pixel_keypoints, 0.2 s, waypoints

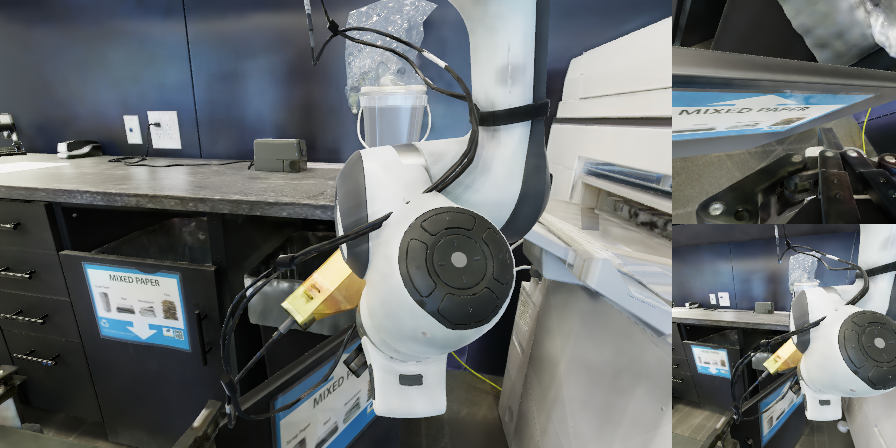R 58 177 499, -4 44 90, 70 -62 34, 0. Camera 161, 0 -95 -30

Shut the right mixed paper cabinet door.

R540709465522743453529730455
